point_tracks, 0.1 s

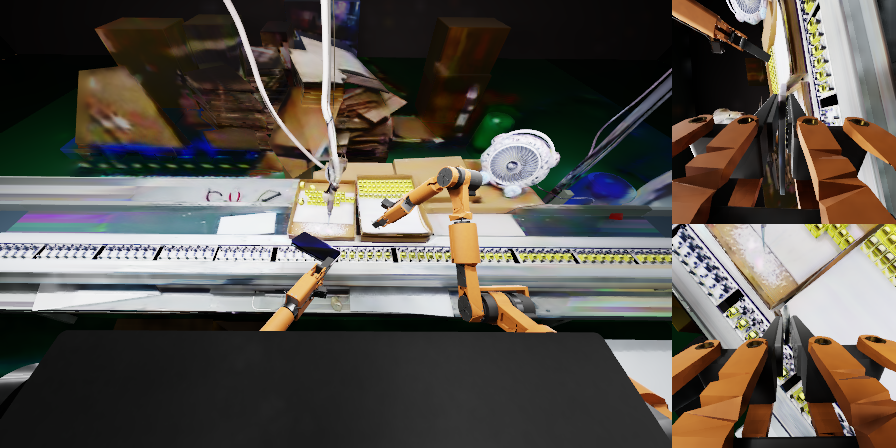R 150 -2 831, -36 34 87, 62 -61 49, 7. L -23 121 705, 44 -44 78, -17 82 55, 7. Base. Camera 921, 1 -61 -79
0: (396.7, 210.6, 0.726)
1: (375.2, 225.7, 0.824)
2: (379.1, 221.2, 0.837)
10: (307.3, 288.9, 0.612)
11: (327.8, 266.4, 0.713)
12: (329.1, 260.1, 0.698)
base: (0.000, 0.000, 0.000)

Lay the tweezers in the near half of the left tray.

0: (381.3, 208.8, 0.764)
1: (362.0, 222.4, 0.863)
2: (365.5, 218.7, 0.874)
10: (307.4, 288.9, 0.612)
11: (328.0, 265.6, 0.711)
12: (329.0, 260.9, 0.700)
